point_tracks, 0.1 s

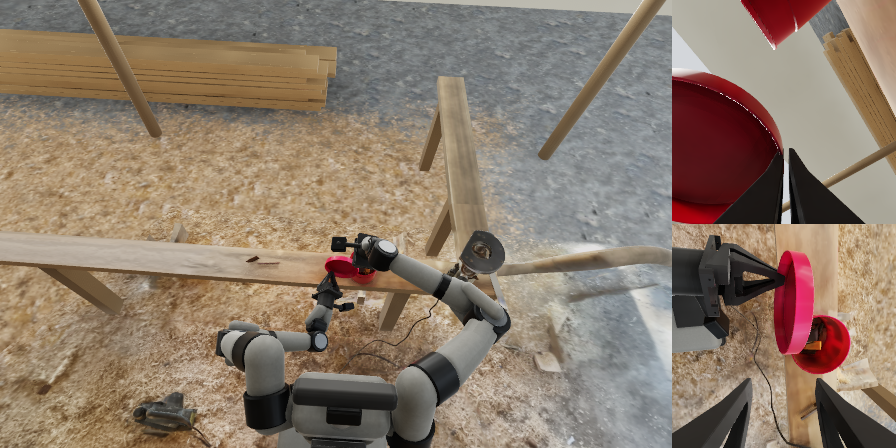R 71 112 1190, -24 38 89, 12 -90 42, 43. L -17 180 1337, 16 -77 62, -60 42 68, 3. Camera 1357, 2 -53 -85
0: (370.6, 247.0, 1.083)
1: (357.4, 268.7, 1.177)
2: (359.4, 250.1, 1.203)
10: (325.1, 305.1, 1.263)
11: (329.2, 275.7, 1.345)
12: (333.1, 273.5, 1.329)

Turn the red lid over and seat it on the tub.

0: (370.7, 247.0, 1.083)
1: (357.5, 268.9, 1.177)
2: (359.5, 250.0, 1.204)
10: (333.1, 305.9, 1.269)
11: (336.4, 273.5, 1.334)
12: (339.6, 272.2, 1.318)
